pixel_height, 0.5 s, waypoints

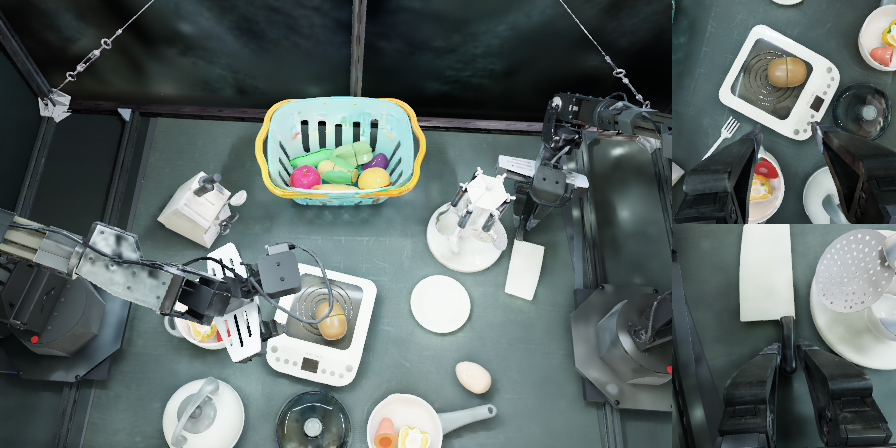R 339 1001 458, -18 80 -57, -96 -1 29, 13. L -86 854 251, 48 87 14, 29 0 -96, 45. Camera 1020, 0 91 41, 100 0 0

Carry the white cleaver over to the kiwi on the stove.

R547243113521517525487 L274311165500500500499
